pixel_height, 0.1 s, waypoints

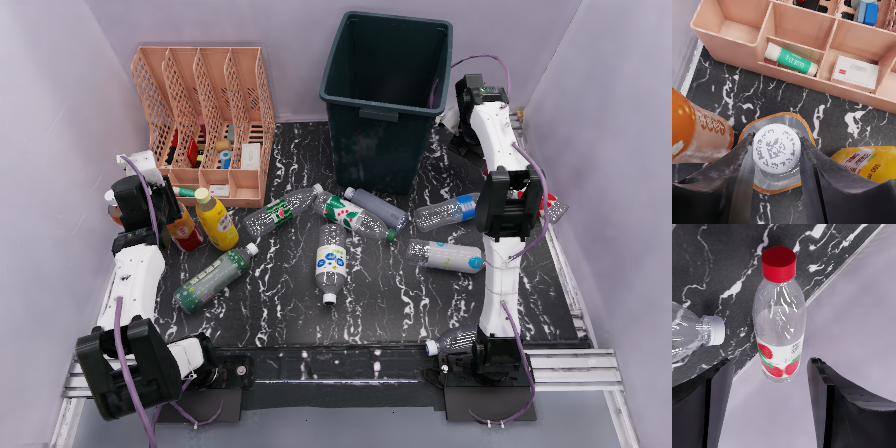R 379 826 682, 35 91 24, 62 -41 67, 51. L -405 774 519, -26 47 85, 96 2 28, 30. Camera 954, -1 86 51, 100 2 0

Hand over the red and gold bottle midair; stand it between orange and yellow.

R488159106503503498499 L164202180499500499470
